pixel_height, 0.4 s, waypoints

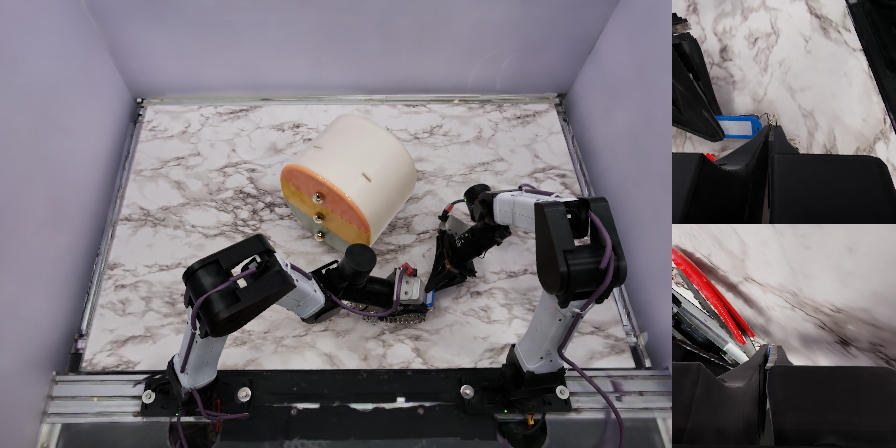R 199 940 384, -63 76 -19, 78 61 -13, 4. L 174 912 325, 96 24 -12, -14 7 -99, 4. Camera 965, 0 87 49, 100 0 0

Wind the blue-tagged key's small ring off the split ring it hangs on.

R431284033501500508496 L423307057497501483497
